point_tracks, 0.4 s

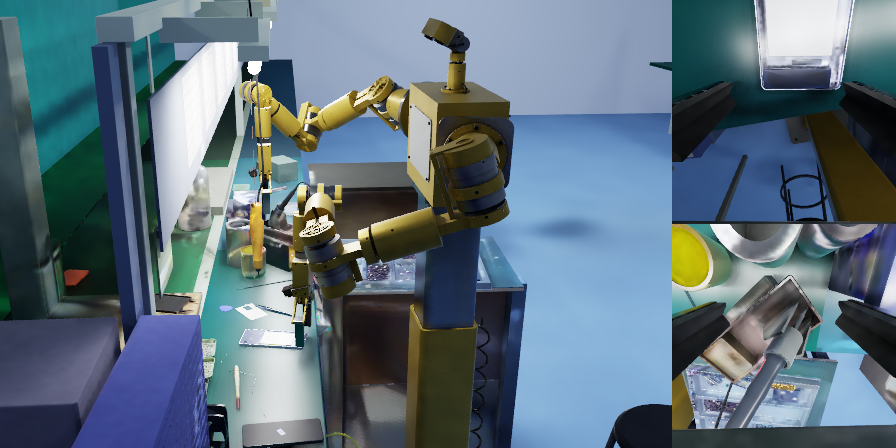R -227 -45 2283, 0 94 33, -14 -33 93, 91. L -83 290 1799, -1 94 33, 13 -33 94, 91. Camera 912, 0 -94 -34
0: (264.9, 174.4, 2.243)
1: (267.1, 215.6, 2.231)
2: (265.4, 204.9, 2.335)
10: (303.4, 294.8, 1.759)
11: (307.2, 327.3, 1.851)
12: (299.8, 348.1, 1.747)

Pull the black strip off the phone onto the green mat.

0: (264.9, 174.4, 2.243)
1: (267.0, 215.6, 2.231)
2: (265.3, 204.9, 2.335)
10: (303.7, 294.6, 1.761)
11: (307.7, 326.8, 1.853)
12: (300.5, 347.8, 1.750)
